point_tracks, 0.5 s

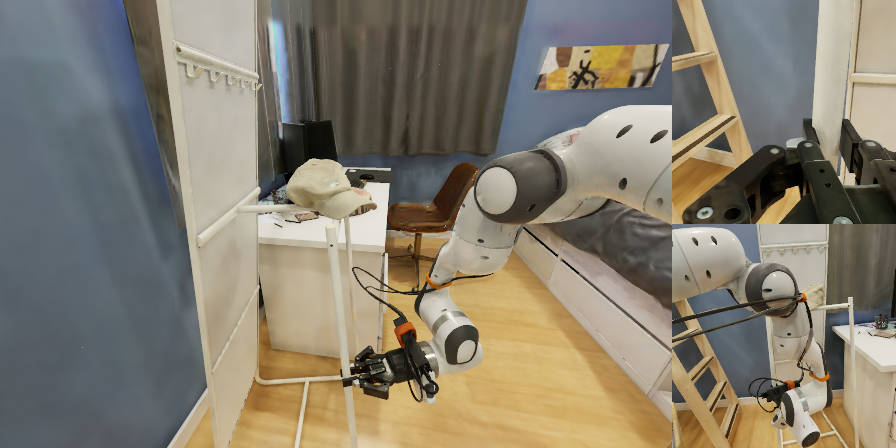R 25 374 635, -98 15 -15, -20 -37 91, 21. Camera 481, -3 -92 -39
0: (393.1, 366.3, 0.653)
1: (348.5, 385.6, 0.617)
2: (344.6, 370.5, 0.654)

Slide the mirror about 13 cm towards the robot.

0: (412.1, 379.3, 0.615)
1: (365.3, 399.3, 0.585)
2: (362.3, 391.0, 0.603)
